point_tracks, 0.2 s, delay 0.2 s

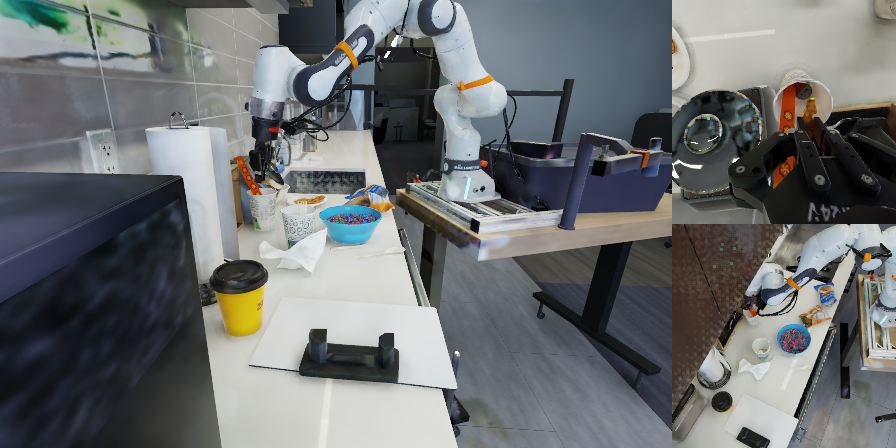R -217 -131 1017, -17 92 36, -18 33 -93, 18. Camera 380, 1 -94 -34
0: (264.2, 135.6, 0.974)
1: (262.3, 176.6, 1.035)
2: (257.4, 179.4, 1.000)

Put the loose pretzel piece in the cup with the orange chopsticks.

0: (264.4, 147.3, 0.984)
1: (262.5, 187.2, 1.044)
2: (257.7, 190.4, 1.010)
